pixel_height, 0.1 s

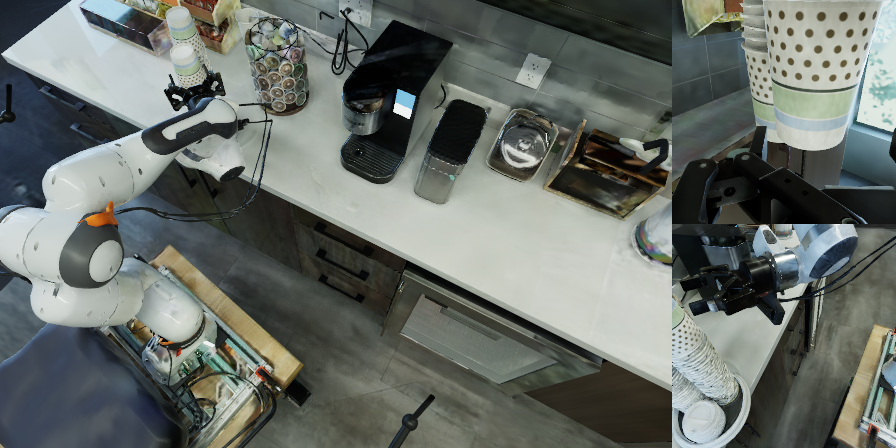R -395 839 903, -42 -11 90, -91 0 -42, 88. Camera 1198, 1 89 46, 100 -1 0

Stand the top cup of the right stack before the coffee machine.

R186064354500501500500
